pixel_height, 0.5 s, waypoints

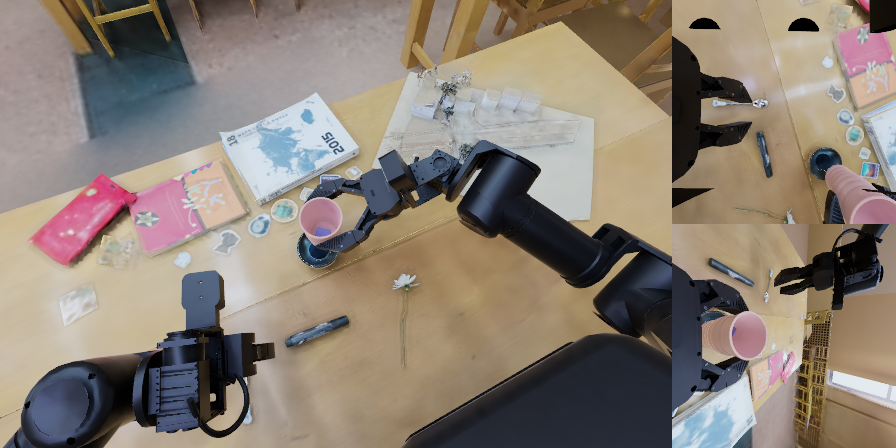R -43 614 286, -87 44 -24, -31 -11 94, 77. L -150 654 64, 0 99 13, 99 -1 12, 39. Camera 741, 0 90 43, 100 0 0

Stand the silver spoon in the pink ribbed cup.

R310233115491502500460 L239364071489498500501
